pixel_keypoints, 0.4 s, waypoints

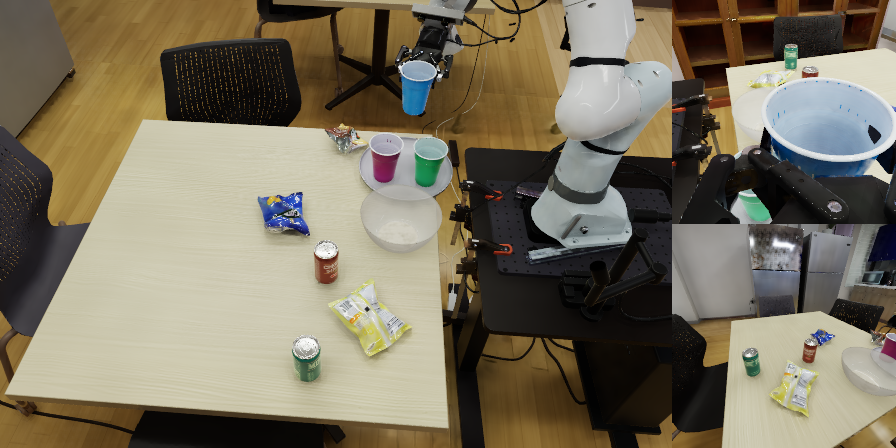R 207 -362 1415, -33 87 -38, -94 -26 23, 81. Camera 1077, 0 -66 -75

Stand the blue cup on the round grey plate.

R585299566594356569556345568
